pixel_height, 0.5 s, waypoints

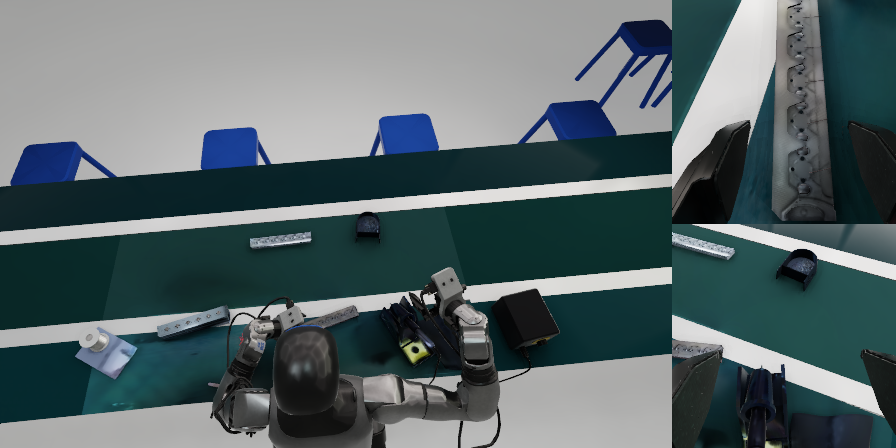R 203 889 350, -38 57 73, 89 2 46, 82. L -107 1126 326, 72 65 26, 34 -1 -94, 59. Camera 1153, -1 86 51, 100 2 0

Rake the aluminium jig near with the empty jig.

L307328007500500500499
